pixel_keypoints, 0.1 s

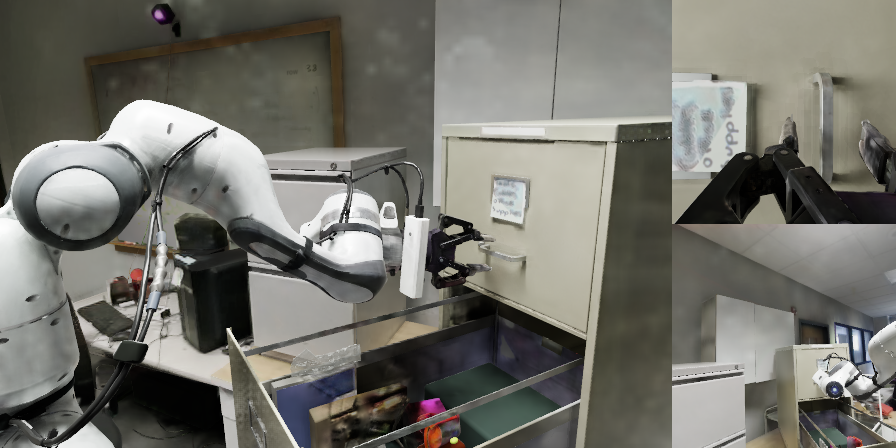R 279 54 833, 99 4 13, -7 98 19, 53. Camera 795, -3 -97 -23

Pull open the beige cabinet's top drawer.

R595539514658517515653567514
